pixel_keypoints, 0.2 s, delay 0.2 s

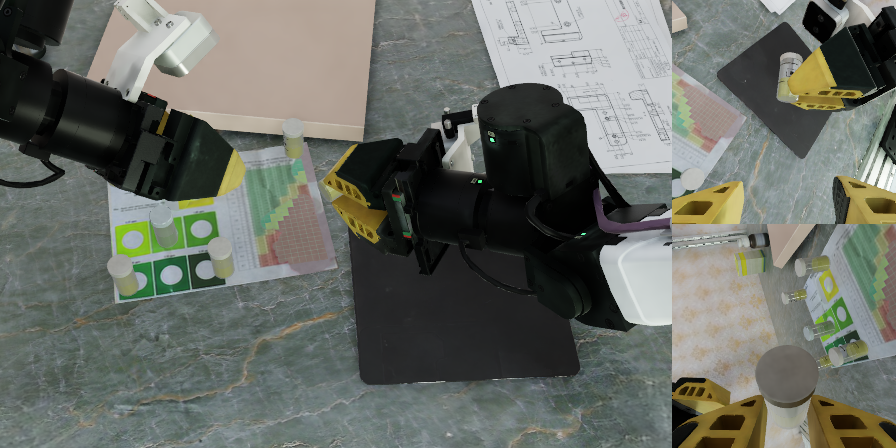R 4 -28 707, -84 -15 53, 26 74 62, 19. L -93 -44 647, 75 24 61, 56 26 -79, 43. Camera 711, 1 -55 -83

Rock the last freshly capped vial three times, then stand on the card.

R636479501499448507512443495 L210391475366420531317380500
